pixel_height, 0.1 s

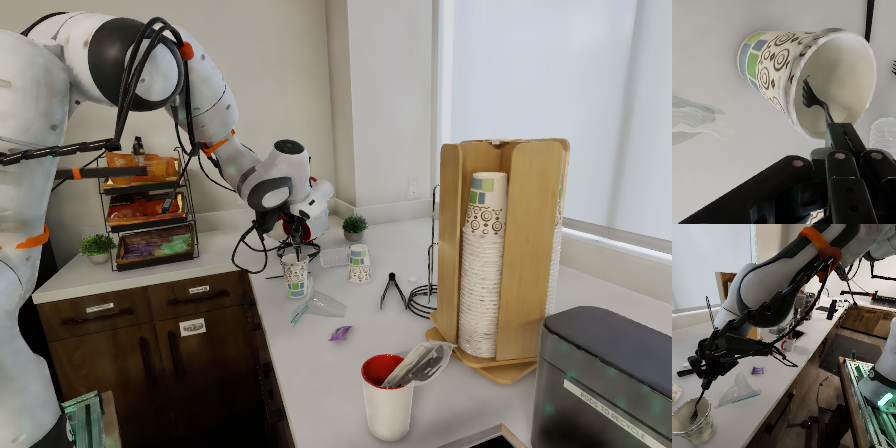R -133 318 997, -8 85 52, -17 -53 83, 3. Camera 501, -1 25 97, 100 5 0

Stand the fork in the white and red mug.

R292223256498499502497
